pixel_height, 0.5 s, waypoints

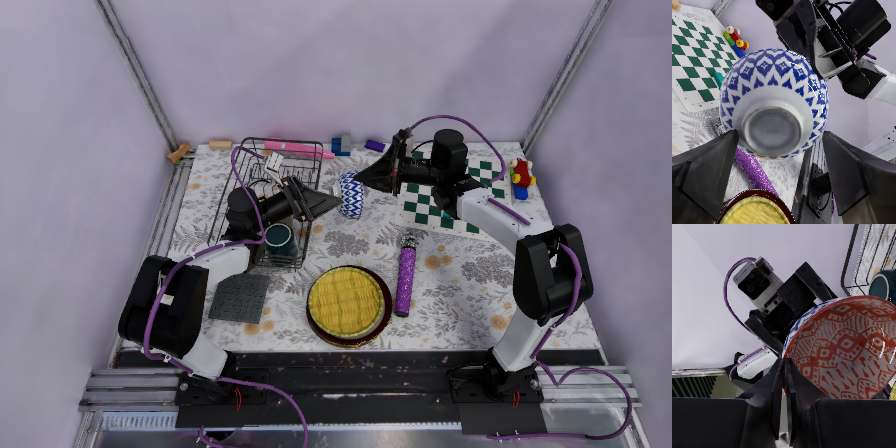R 50 618 553, -97 7 23, 7 100 0, 5. L -14 662 527, 87 -12 48, 25 -74 -63, 73. Camera 917, 0 82 57, 100 0 0

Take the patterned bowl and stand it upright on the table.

R361177301501498501495 L327201250498499502501
